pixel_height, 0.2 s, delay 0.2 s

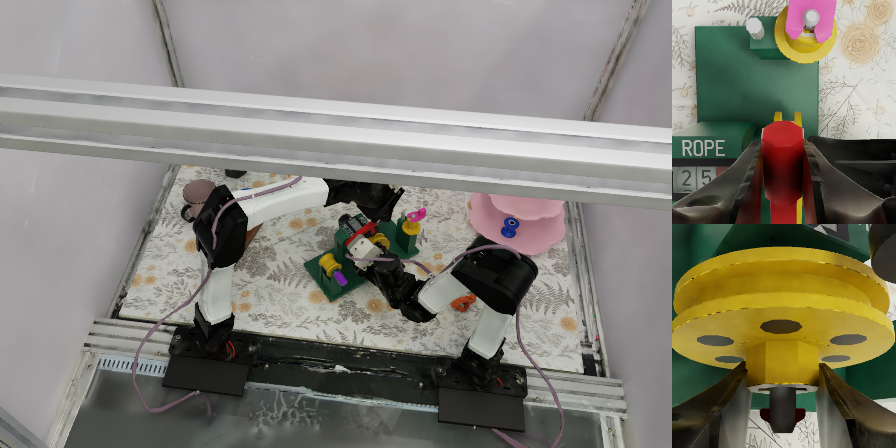R 97 1188 834, -33 32 89, 71 -54 46, 32. L 114 1067 877, 59 71 39, 55 0 -84, 18. Camera 1262, 0 78 62, 100 0 0

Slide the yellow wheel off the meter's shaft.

R379261075501499500468 L386213195500500500482
